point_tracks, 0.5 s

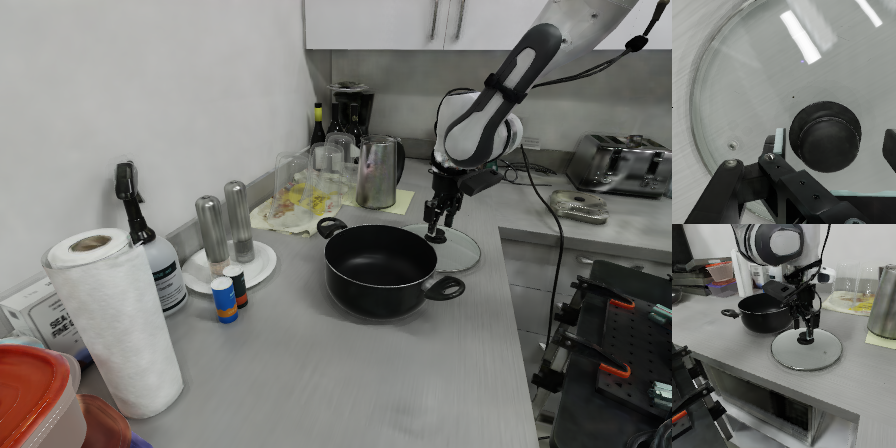R 278 14 872, 1 88 47, -78 31 -55, 71. Camera 492, 1 -88 -48
0: (446.5, 187.5, 0.815)
1: (449.7, 224.2, 0.897)
2: (429.3, 234.9, 0.847)

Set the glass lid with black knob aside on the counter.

0: (444.8, 193.7, 0.826)
1: (447.4, 229.3, 0.909)
2: (427.2, 239.9, 0.859)
